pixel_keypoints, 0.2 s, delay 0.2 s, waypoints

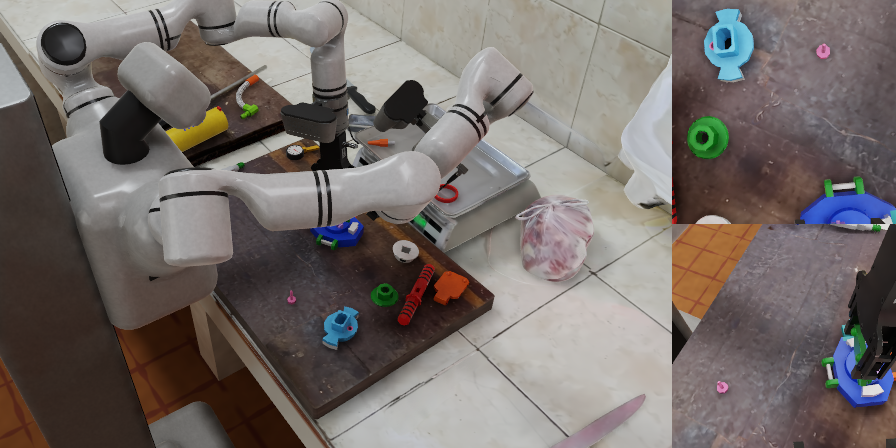R 80 -37 1189, -43 46 77, 50 -59 64, 58. L 2 -51 1295, 7 82 57, -85 -25 46, 50. Camera 1010, 0 -73 -68

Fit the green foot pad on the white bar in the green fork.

R583412500536489499557447502 L498368502484447499511458508
